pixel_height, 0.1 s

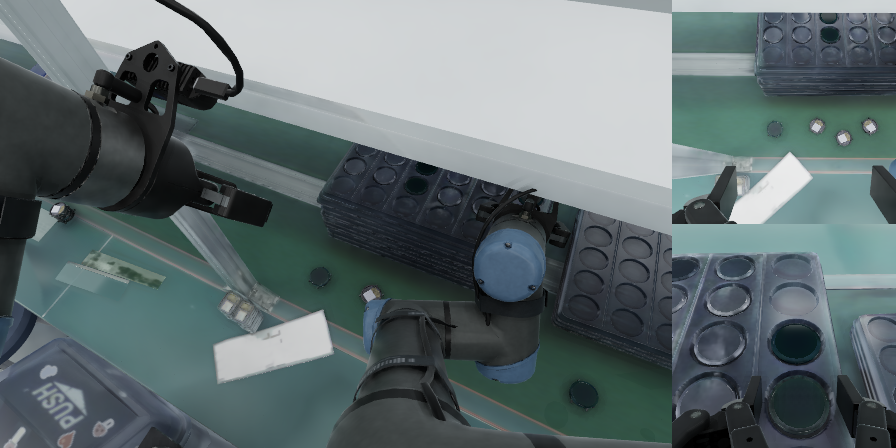R 237 670 417, 35 67 65, 88 0 -47, 53. L -173 377 284, 21 89 40, 89 0 -46, 88. Camera 833, -13 84 53, 99 15 0

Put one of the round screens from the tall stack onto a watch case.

R524216157500500500501
